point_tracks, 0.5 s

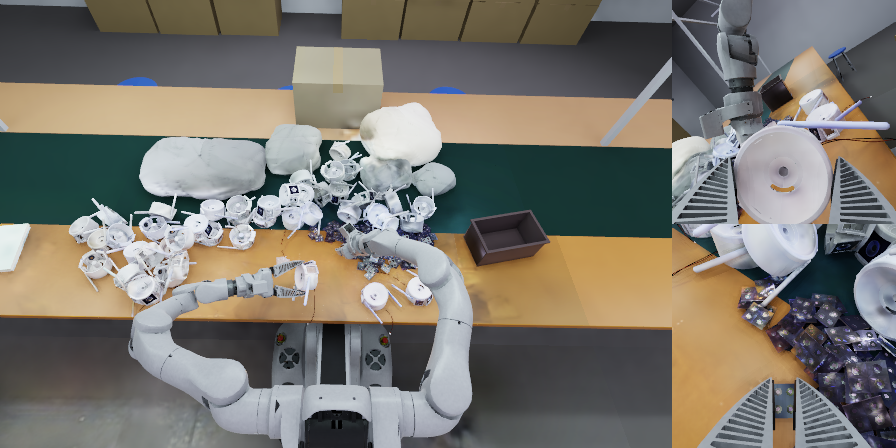R 19 105 1555, -35 13 93, 78 -51 36, 21. L -122 195 1334, 93 -9 37, 9 100 1, 104. Camera 1373, 2 -55 -83
0: (351.4, 246.8, 1.443)
1: (336.7, 251.3, 1.547)
2: (344.1, 246.1, 1.562)
10: (270.2, 282.3, 1.290)
11: (304.3, 294.3, 1.335)
12: (301.1, 260.5, 1.334)

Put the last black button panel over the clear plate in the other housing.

0: (352.9, 245.3, 1.381)
1: (334.4, 252.0, 1.474)
2: (339.7, 245.9, 1.492)
10: (270.2, 282.3, 1.290)
11: (303.8, 288.8, 1.335)
12: (301.7, 266.1, 1.334)
